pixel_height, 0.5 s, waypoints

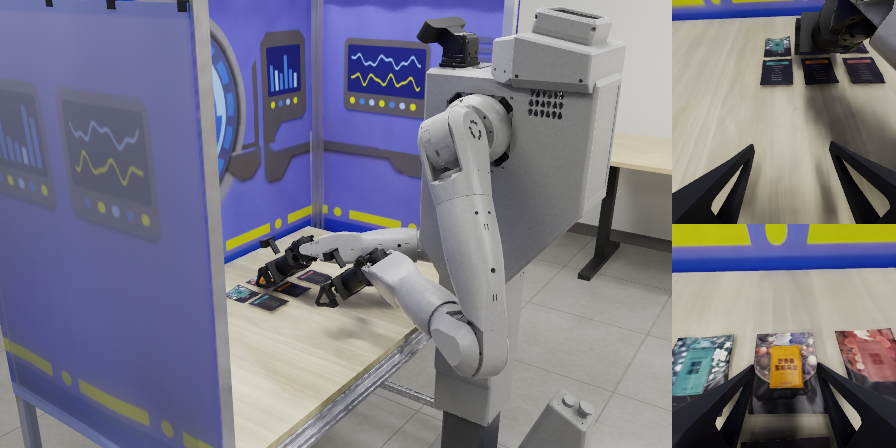R -212 870 1890, -61 65 46, 60 0 80, 74. L -20 812 1653, -62 65 45, 58 -1 81, 88. Camera 884, 0 34 94, 100 0 0

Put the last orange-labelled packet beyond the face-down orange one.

R267279014500500500494 L328296072500500501501
